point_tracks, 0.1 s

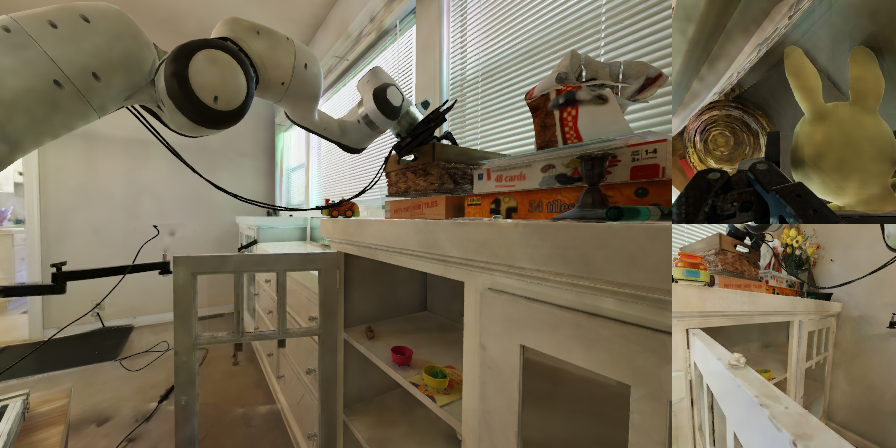R 317 -145 774, 70 65 28, -70 58 41, 64. Camera 394, 0 -100 -3
0: (421.3, 142.1, 0.740)
1: (460.4, 163.1, 0.757)
2: (434.6, 182.6, 0.792)

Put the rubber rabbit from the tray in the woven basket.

0: (421.2, 141.8, 0.741)
1: (460.0, 163.0, 0.758)
2: (434.3, 182.3, 0.793)
